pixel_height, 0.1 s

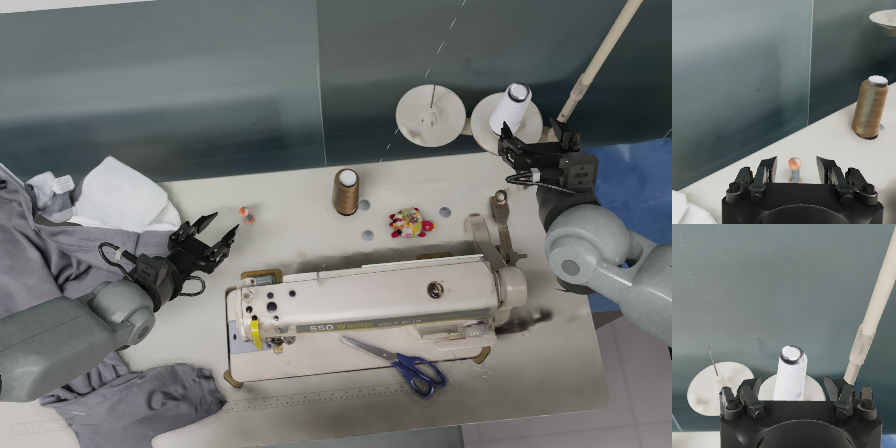R 300 981 502, -3 56 83, 100 -5 7, 74. L -200 1191 411, 43 54 73, 86 0 -50, 46. Camera 1316, 0 95 32, 100 0 0

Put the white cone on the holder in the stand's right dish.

done
